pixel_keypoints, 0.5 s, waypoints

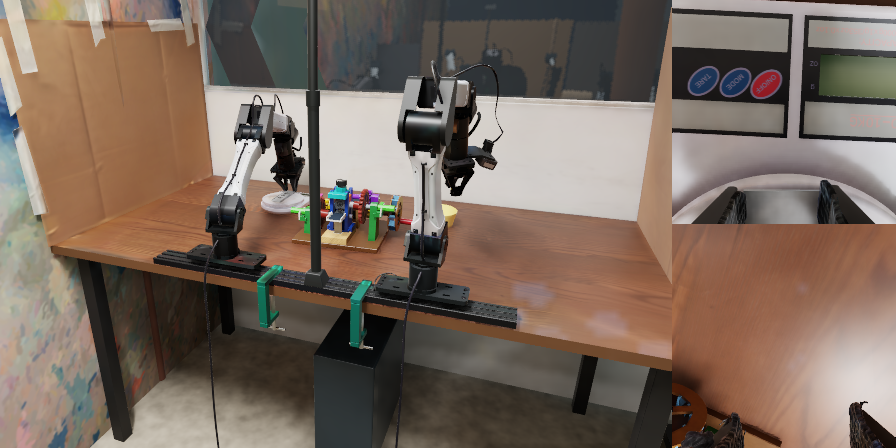R 300 -94 1263, 9 82 56, 10 55 -83, 39. L -162 -126 1766, 10 80 59, 94 12 -32, 33. Camera 575, 0 -93 -36

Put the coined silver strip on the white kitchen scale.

R619381500614436502621455497 L450404500464449498446447501
